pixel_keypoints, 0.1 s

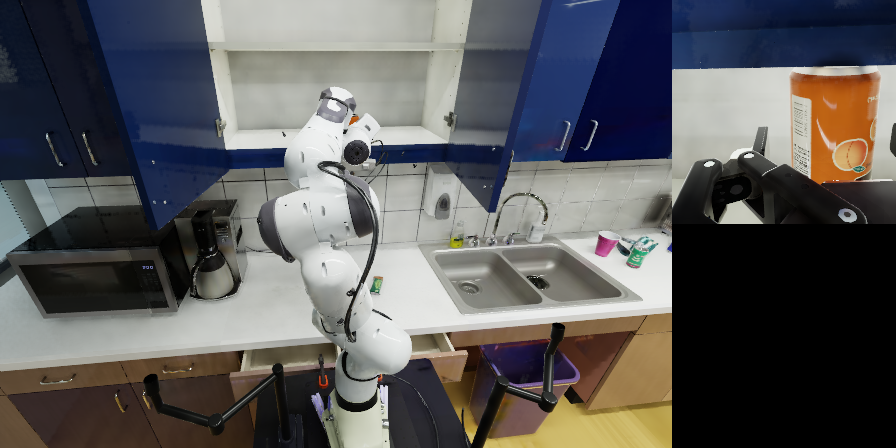R 56 -340 1132, 0 -45 90, -100 0 0, 87. Camera 1120, 0 -88 -47

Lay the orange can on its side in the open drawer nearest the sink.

R517370500531361500499360500
